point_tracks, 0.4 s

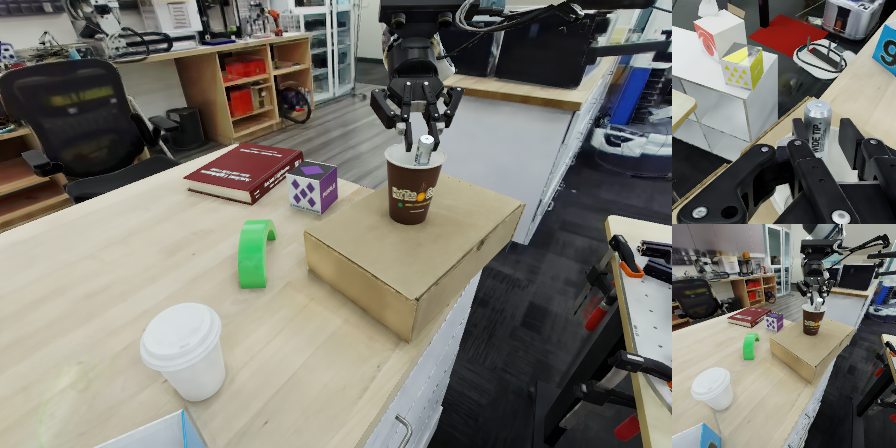R 119 -115 458, 0 90 -43, -100 1 3, 30. Camera 388, -3 -82 -57
0: (413.4, 78.8, 0.510)
1: (440.2, 140.4, 0.457)
2: (403.5, 141.1, 0.459)

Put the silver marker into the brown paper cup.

0: (413.0, 68.4, 0.512)
1: (460.3, 128.3, 0.459)
2: (382.0, 129.7, 0.463)
